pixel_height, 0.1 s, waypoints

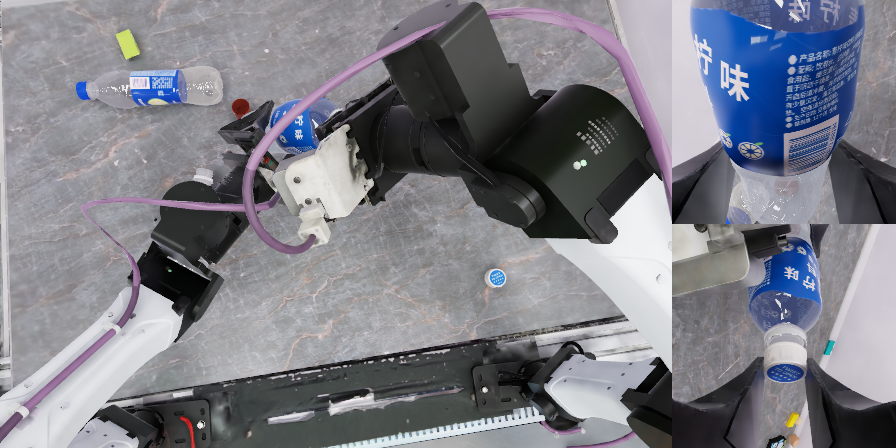R 29 453 189, -60 76 27, -41 -58 70, 29. L -55 557 226, 58 12 80, 56 65 -51, 62. Camera 741, 2 98 18, 100 -2 0

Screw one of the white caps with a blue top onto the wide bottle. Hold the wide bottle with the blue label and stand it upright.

R350129283495501501471 L289127191502502498459
